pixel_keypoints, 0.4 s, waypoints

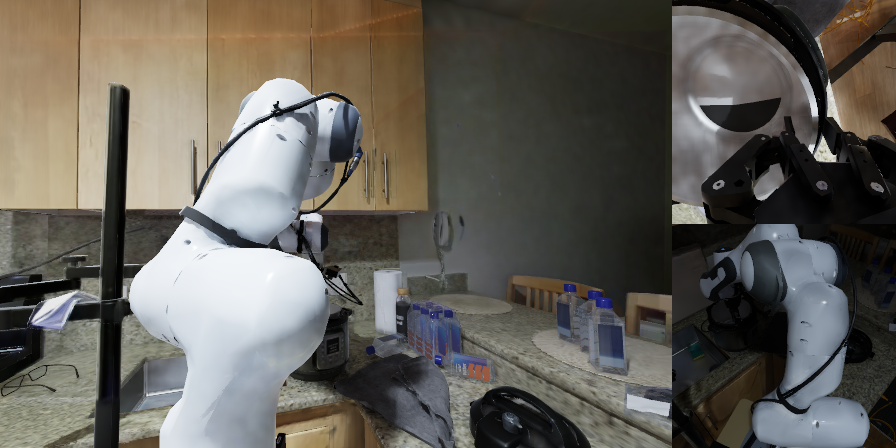R -89 313 882, 1 100 -7, -13 -6 -99, 37. Camera 480, -2 -100 4

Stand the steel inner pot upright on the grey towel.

R473589497475640505471649494
